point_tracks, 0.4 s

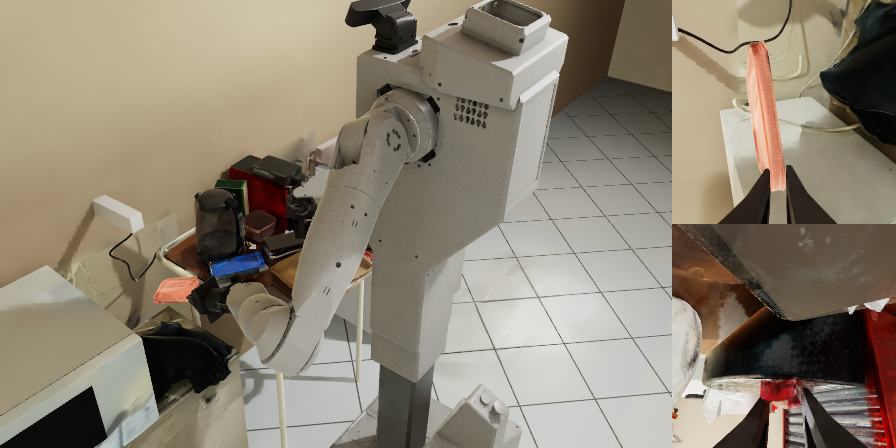R -111 -34 2284, 0 24 97, -100 0 0, 20. L -378 195 1771, -74 4 67, 33 88 33, 10. Base. Head -12 65. Camera 1337, 0 -83 -56
0: (301.5, 204.4, 2.167)
1: (309.2, 214.1, 2.284)
2: (297.3, 214.0, 2.284)
10: (220.6, 300.2, 1.691)
11: (194.0, 303.2, 1.776)
12: (189.4, 293.5, 1.767)
base: (0.000, 0.000, 0.000)
head: (-0.206, 1.128)

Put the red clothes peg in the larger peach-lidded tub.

0: (300.0, 197.9, 2.120)
1: (304.7, 208.8, 2.236)
2: (298.7, 208.8, 2.236)
10: (220.6, 300.2, 1.691)
11: (193.2, 301.6, 1.775)
12: (190.2, 295.2, 1.768)
head: (-0.206, 1.127)
